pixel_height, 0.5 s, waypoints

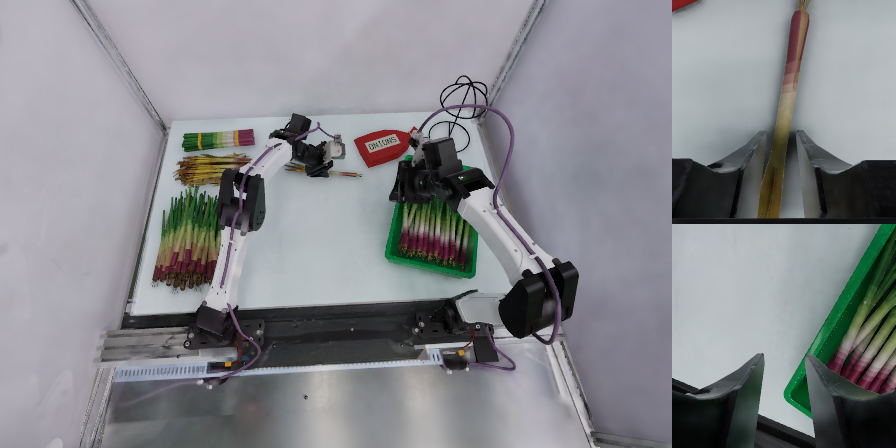R 158 771 476, -40 75 53, 92 34 21, 34. L -37 942 680, 70 70 14, 5 15 -99, 26. Camera 963, -1 89 45, 100 1 0

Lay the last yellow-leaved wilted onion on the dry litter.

R399196192500500500500 L327170022499500501484
